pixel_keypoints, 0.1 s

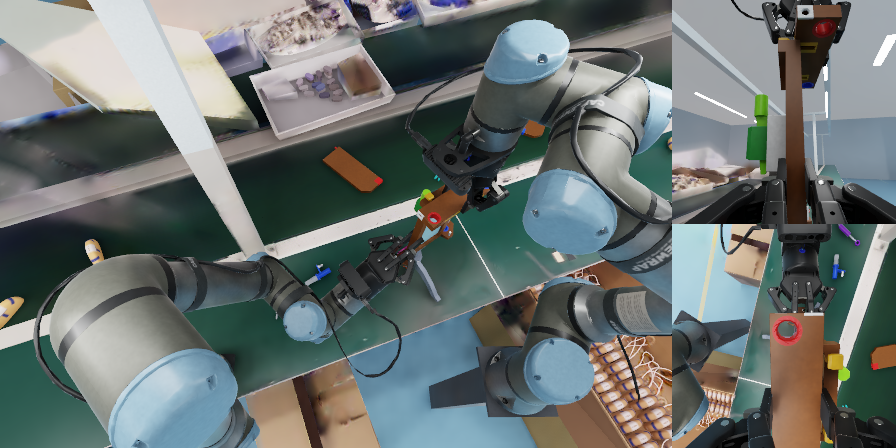R 223 -48 682, 1 47 88, -58 -72 39, 44. L 173 32 816, 73 -67 -15, 57 72 -40, 18. Camera 1008, -2 -46 -89

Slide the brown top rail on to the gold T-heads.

R641399501624466513616454490 L538574500581526505576516496
